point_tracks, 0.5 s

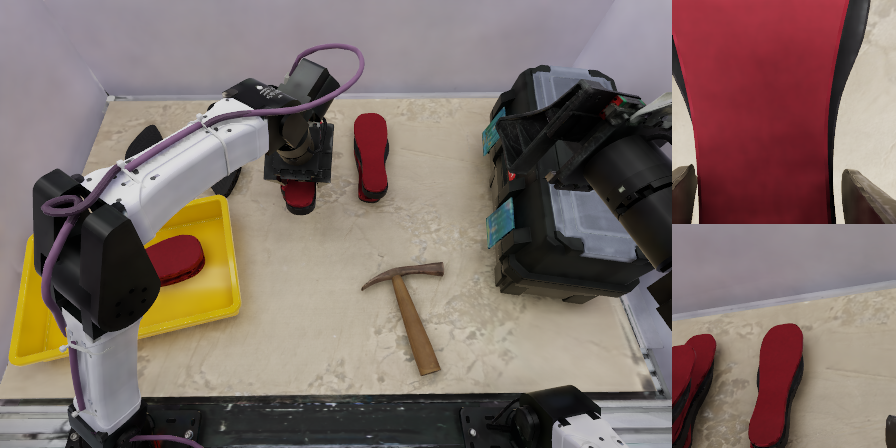R 233 -110 424, -17 -79 58, 95 3 32, 90. L -64 -84 693, 2 3 100, 100 5 -2, 59. Camera 694, 0 -49 -87
0: (604.4, 208.9, 0.355)
1: (502.6, 121.4, 0.407)
2: (577.8, 132.3, 0.442)
10: (292.9, 166.6, 0.573)
11: (322.9, 179.3, 0.693)
12: (280.4, 177.2, 0.694)

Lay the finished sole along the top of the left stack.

0: (604.5, 208.9, 0.355)
1: (502.6, 121.3, 0.406)
2: (577.9, 132.2, 0.442)
10: (285.1, 136.5, 0.612)
11: (304.8, 152.2, 0.732)
12: (285.1, 151.7, 0.732)
